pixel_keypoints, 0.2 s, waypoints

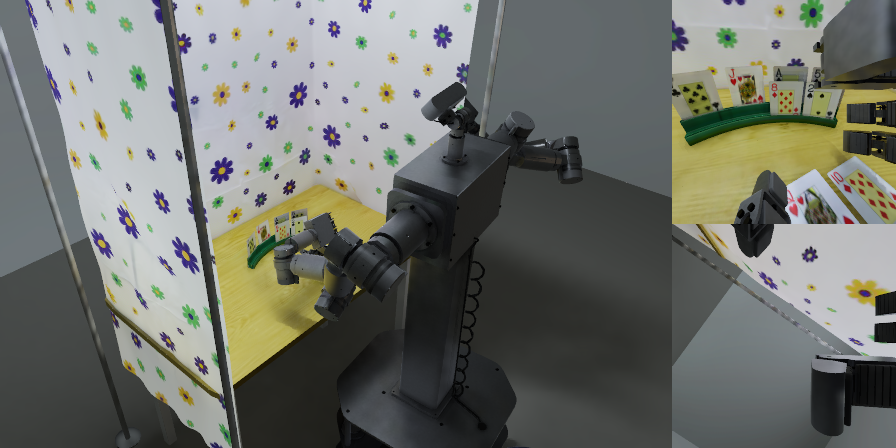R 329 -393 2096, -75 -4 65, 27 89 37, 124, tips -60 -29 152, -103 -169 146, -78 -190 142, -6 -90 64. L -93 61 2042, -63 43 65, 29 -64 71, 77, tips -58 69 138, -73 153 129, -52 181 130, -11 105 33. Camera 1280, 0 -83 -56

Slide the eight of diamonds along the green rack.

R622331500588304499596365501t500500500m500499500 L491499496472501497462535492t500496502i496507501m496507499r500500500
